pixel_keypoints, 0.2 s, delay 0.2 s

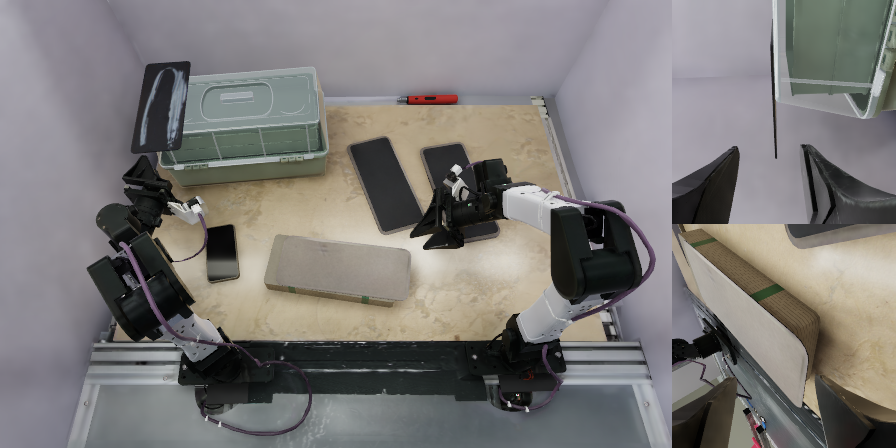R 195 30 975, -79 21 58, 60 46 65, 60. L -404 -120 934, 18 -86 47, 3 48 87, 47. Camera 966, -3 -48 -88

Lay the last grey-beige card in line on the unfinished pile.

R645538496584533458592560476 L293488500323432503308402497
